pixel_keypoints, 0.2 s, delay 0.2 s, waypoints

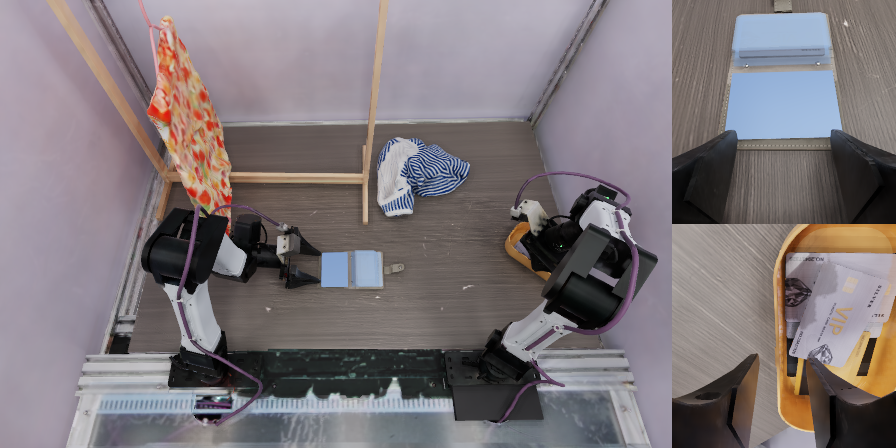R 490 87 985, -20 29 94, 69 -64 34, 36. L -50 104 1024, 98 9 15, 0 87 -50, 71. Camera 968, -2 -50 -87

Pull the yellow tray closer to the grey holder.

R733544519693572517703552515 L432558499480585502481540498
